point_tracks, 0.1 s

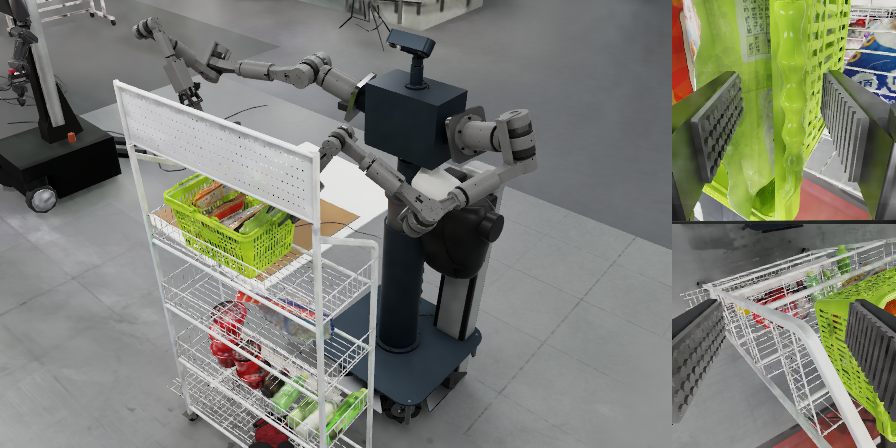R -456 -349 2089, 37 89 27, 52 4 -86, 60. L -165 -23 1762, -48 51 72, 67 74 -8, 40. Camera 1192, 0 -83 -56
0: (182.9, 84.6, 2.057)
1: (194.8, 120.1, 2.123)
2: (202.7, 117.7, 2.055)
10: (295.5, 192.4, 1.676)
11: (284.2, 223.7, 1.760)
12: (270.0, 207.8, 1.765)

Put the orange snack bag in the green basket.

0: (182.8, 84.7, 2.057)
1: (194.7, 120.2, 2.124)
2: (202.8, 117.7, 2.054)
10: (302.5, 184.7, 1.659)
11: (292.7, 219.3, 1.742)
12: (273.9, 198.0, 1.748)
